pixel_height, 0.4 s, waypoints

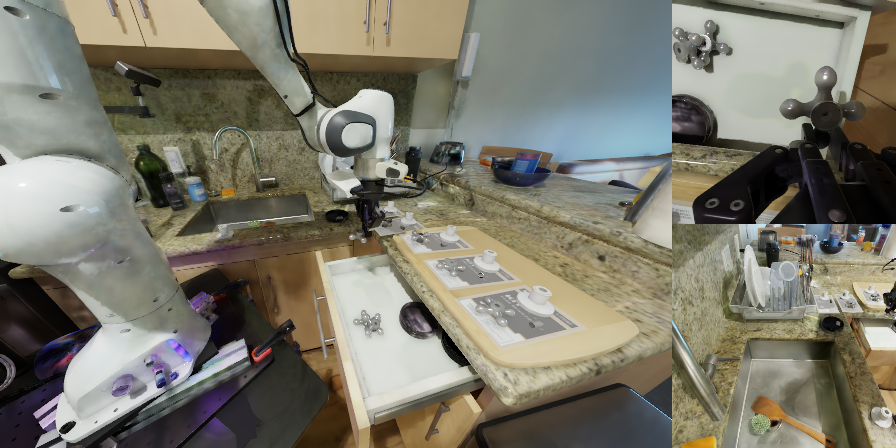R 85 294 516, 0 100 2, -35 -2 94, 15. Camera 534, -1 46 89, 100 2 0

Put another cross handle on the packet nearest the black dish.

R372206257496515503485
